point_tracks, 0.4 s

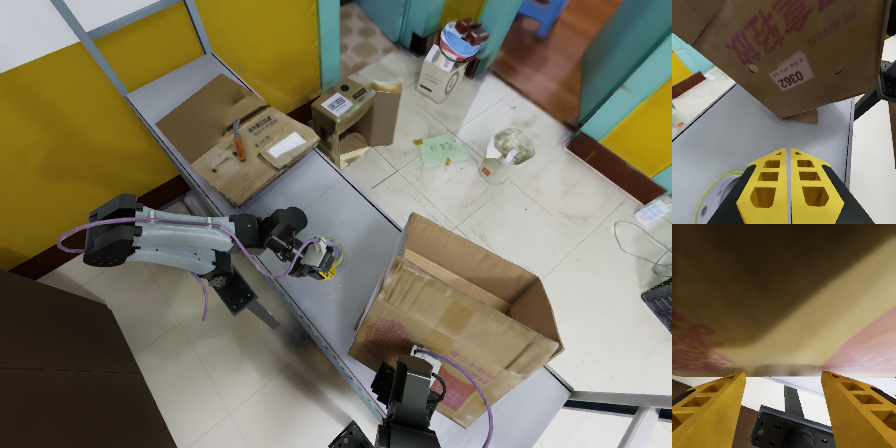R 148 333 685, 23 7 97, 87 43 -24, 70. L -14 124 812, 78 55 30, -42 81 -41, 0. Camera 914, 0 -44 -90
0: (404.3, 409.1, 0.568)
1: (386.6, 370.2, 0.695)
2: (426.0, 393.5, 0.674)
10: (291.0, 248.2, 0.776)
11: (328.5, 277.1, 0.808)
12: (332.0, 270.1, 0.816)

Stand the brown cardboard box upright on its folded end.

0: (387.8, 436.4, 0.574)
1: (383.8, 373.7, 0.688)
2: (423.0, 398.8, 0.667)
10: (290.9, 248.3, 0.776)
11: (328.5, 277.2, 0.808)
12: (331.9, 270.3, 0.816)
